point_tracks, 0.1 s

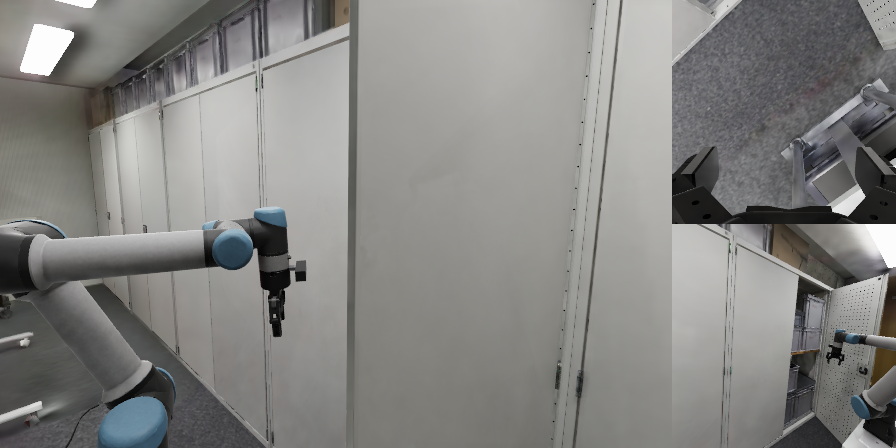R -146 260 916, 4 98 19, 7 19 -98, 85. Camera 728, 0 -99 -14
0: (275.6, 280.9, 0.893)
1: (280.7, 316.4, 0.968)
2: (277.2, 335.5, 0.865)

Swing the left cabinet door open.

0: (289.1, 285.2, 0.924)
1: (292.8, 314.0, 1.012)
2: (299.8, 335.5, 0.916)
